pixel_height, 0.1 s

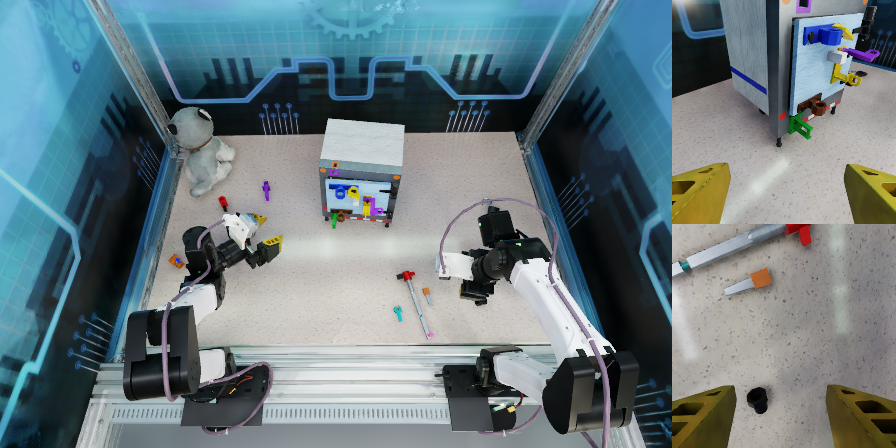R 295 872 364, -15 97 21, 14 -19 97, 49. L -169 819 473, 74 16 65, 66 -4 -75, 65. Camera 984, -1 86 51, 100 1 0

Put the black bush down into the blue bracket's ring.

R470283105492499478501 L267238149505519502501
